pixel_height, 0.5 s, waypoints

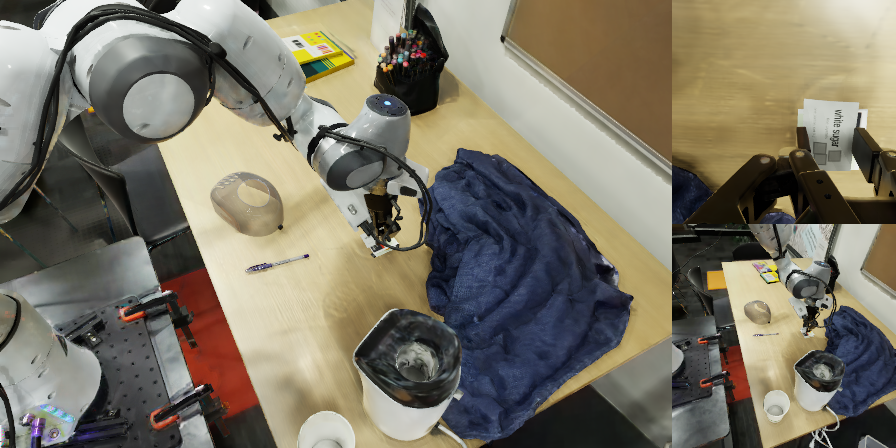R 86 843 654, 0 100 0, -46 0 89, 37. Camera 904, 0 78 63, 100 0 0

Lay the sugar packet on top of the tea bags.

R383231036500500501489
